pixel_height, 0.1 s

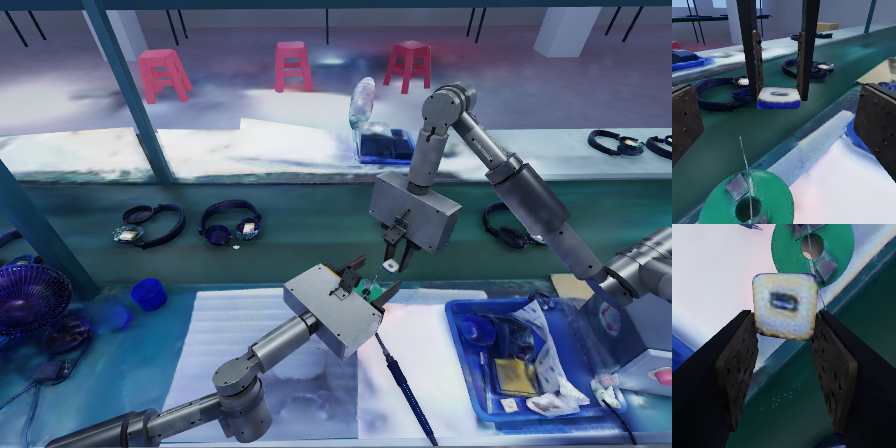R 120 484 420, -10 99 -10, -68 0 73, 27. L 75 479 377, 72 15 68, 69 -1 -73, 78. Base. Camera 623, 0 68 74, 100 0 0

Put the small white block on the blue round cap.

R397260139500500500498 L378275144500501500464 B500500500
